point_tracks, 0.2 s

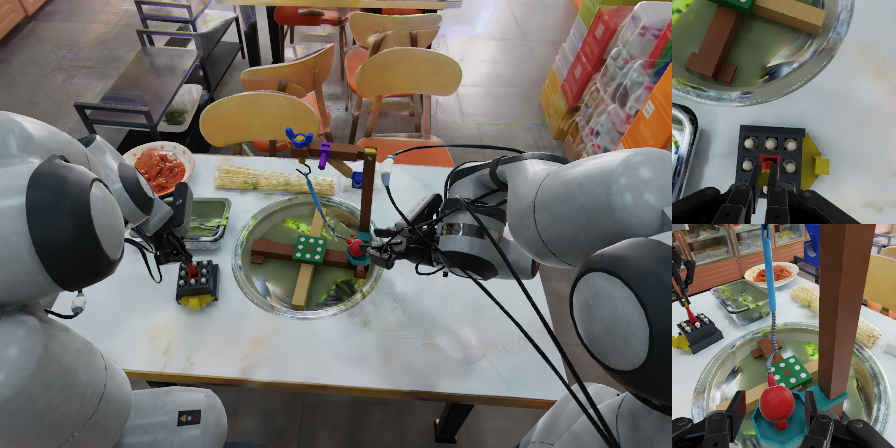R 77 36 962, -72 -6 69, 60 -56 57, 53. L -342 78 1002, 26 59 76, 13 76 -64, 11. Camera 952, 0 -63 -78
0: (417.5, 245.6, 0.879)
1: (361.6, 250.2, 0.941)
2: (380.3, 230.8, 0.983)
10: (155.8, 227.2, 0.911)
11: (185.4, 263.6, 0.992)
12: (186.6, 252.8, 1.012)

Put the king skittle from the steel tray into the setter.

0: (417.5, 245.4, 0.879)
1: (361.6, 250.2, 0.941)
2: (380.3, 230.7, 0.983)
10: (156.8, 228.8, 0.913)
11: (186.5, 263.1, 0.998)
12: (187.2, 256.0, 1.011)
